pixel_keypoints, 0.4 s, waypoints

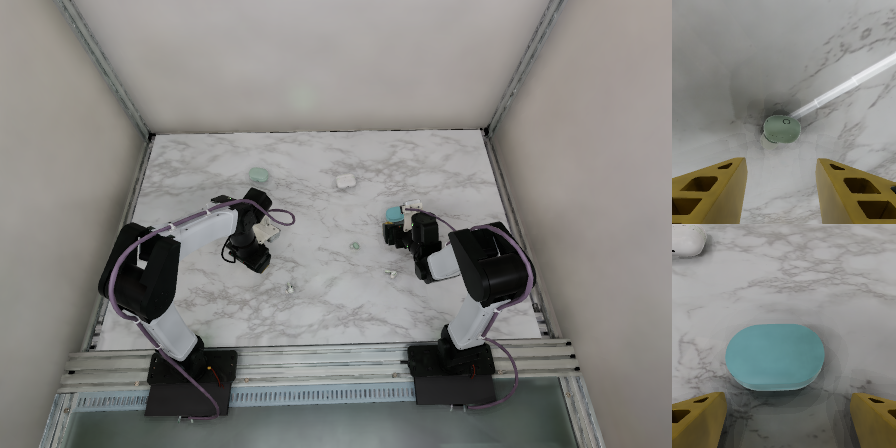R 190 -3 1061, -17 -43 88, 98 -17 10, 73. L -222 105 982, -2 53 85, 84 47 -27, 38. Camera 938, 1 -50 -87

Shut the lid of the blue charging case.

R580514469545499473578479474 L411528520429567518411548522
